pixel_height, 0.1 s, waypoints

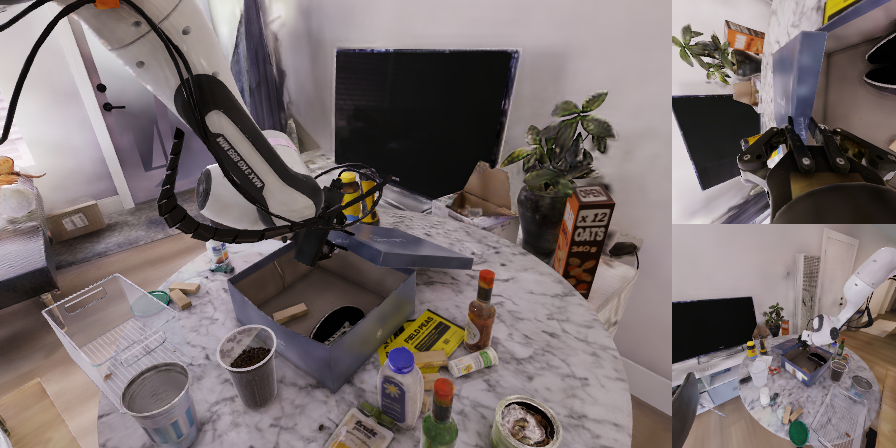R -7 415 699, 63 60 49, -44 80 -42, 31. Camera 578, -3 47 88, 100 7 0

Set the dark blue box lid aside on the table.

R345239164501500500470
